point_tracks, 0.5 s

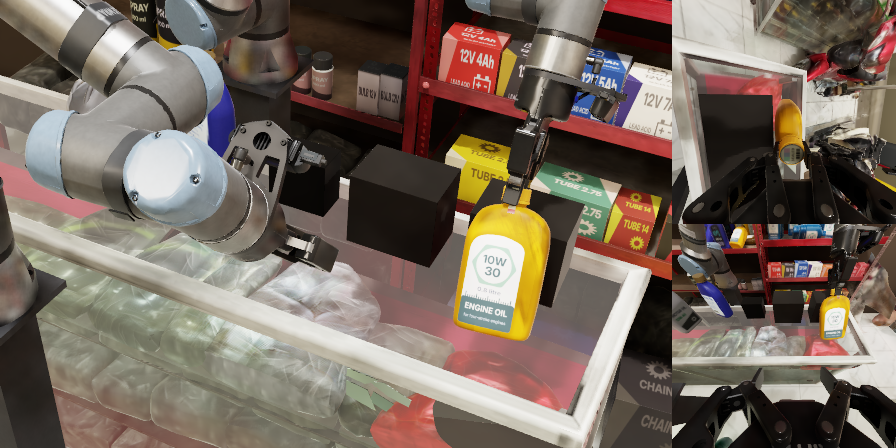R -55 29 1049, 27 23 94, 90 30 -33, 87. L 242 -37 1244, -28 95 12, -35 1 -94, 38. Camera 894, 3 -79 -61
0: (250.4, 225.6, 0.937)
1: (247.1, 235.1, 1.067)
2: (329.7, 263.7, 1.032)
10: (541.4, 111.1, 1.230)
11: (510.6, 196.3, 1.216)
12: (517.6, 197.0, 1.271)

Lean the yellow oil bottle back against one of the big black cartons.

0: (250.2, 225.6, 0.937)
1: (246.8, 235.1, 1.067)
2: (329.5, 263.8, 1.031)
10: (540.5, 109.6, 1.230)
11: (507.6, 194.5, 1.198)
12: (519.5, 196.0, 1.289)
